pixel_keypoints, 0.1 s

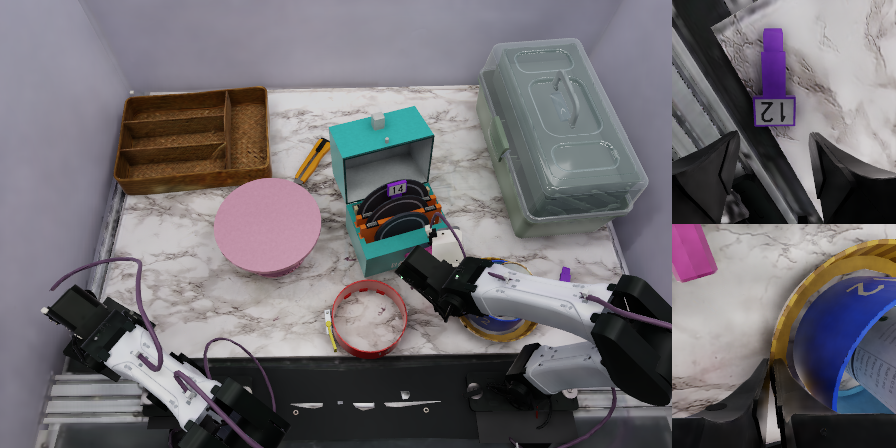R 236 147 974, 23 -5 97, 96 -18 -23, 3. L -401 235 911, -46 21 86, 44 -79 43, 55. Camera 956, -1 -48 -88

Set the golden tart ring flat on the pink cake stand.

R616627497611609497620607498 L296685500304656501277713499
